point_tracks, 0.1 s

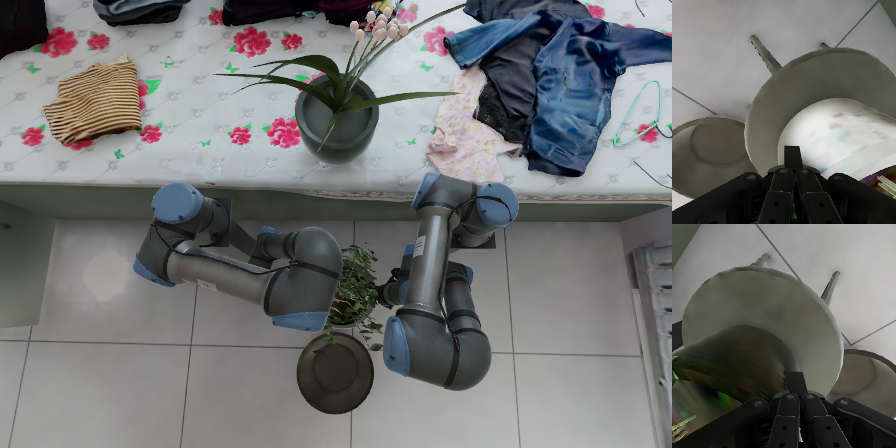R 137 273 1367, -31 22 93, 72 69 8, 0. L -97 271 1367, 28 23 93, 74 -67 -6, 0. Camera 1126, 1 -24 -97
0: (386.1, 294.9, 1.256)
1: (370.3, 294.3, 1.367)
2: (374.1, 297.8, 1.368)
10: (298.5, 294.0, 1.255)
11: (312.4, 293.8, 1.367)
12: (308.5, 297.3, 1.368)

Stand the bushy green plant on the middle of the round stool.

0: (385.6, 294.9, 1.260)
1: (369.7, 294.4, 1.370)
2: (373.4, 297.9, 1.371)
10: (299.9, 294.1, 1.257)
11: (314.3, 294.0, 1.367)
12: (310.4, 297.4, 1.369)
